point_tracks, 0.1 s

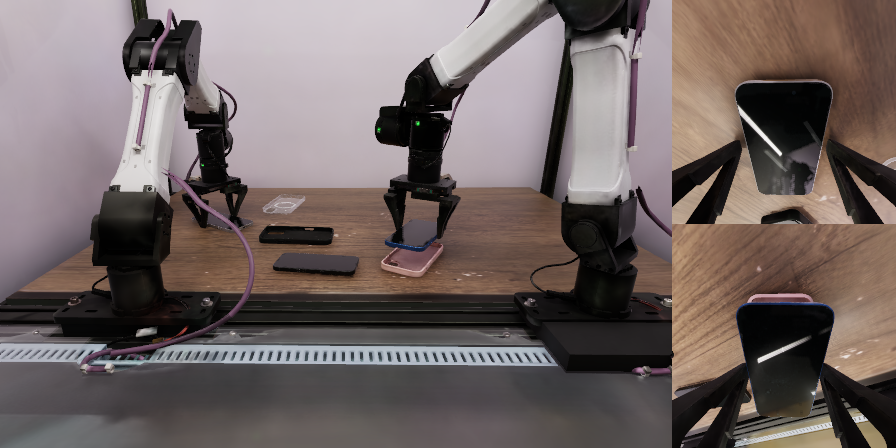R 152 7 737, -2 95 31, 86 17 -47, 71. L -276 -16 954, 1 94 34, 56 -29 78, 87. Camera 303, 0 -95 -32
0: (425.1, 162.2, 0.700)
1: (395.8, 223.6, 0.759)
2: (444.2, 232.6, 0.716)
10: (213.1, 167.0, 0.913)
11: (236.0, 211.4, 0.995)
12: (200.2, 223.8, 0.912)

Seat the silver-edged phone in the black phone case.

0: (423.3, 169.3, 0.701)
1: (397.5, 230.6, 0.758)
2: (439.9, 238.4, 0.721)
10: (213.3, 166.1, 0.913)
11: (236.3, 210.4, 0.996)
12: (200.2, 223.0, 0.912)
